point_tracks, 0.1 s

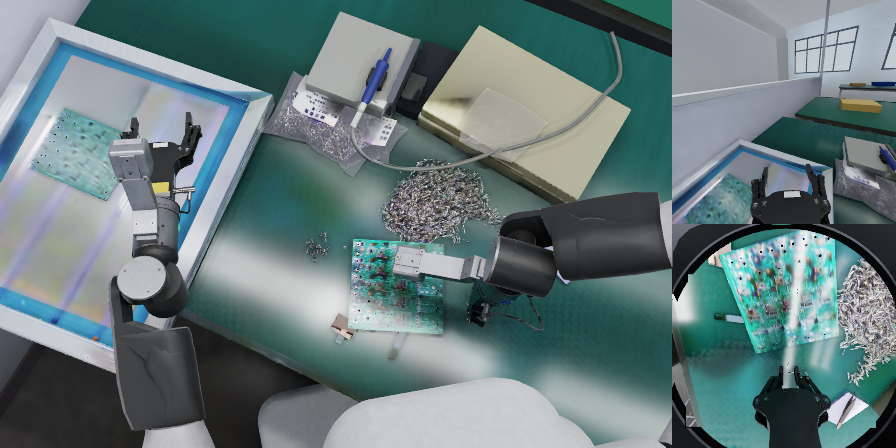R 215 124 1061, 0 29 96, 31 -91 28, 19. L -252 -144 981, -9 -86 51, 100 -8 4, 70. Camera 1070, 0 -29 -96
0: (490.3, 287.5, 0.946)
1: (470.3, 314.6, 1.056)
2: (476.5, 291.3, 1.067)
10: (157.9, 193.9, 0.920)
11: (193.2, 122.6, 0.983)
12: (130.3, 126.9, 0.979)

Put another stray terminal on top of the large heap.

0: (488.8, 288.5, 0.951)
1: (469.4, 313.7, 1.061)
2: (474.9, 293.6, 1.070)
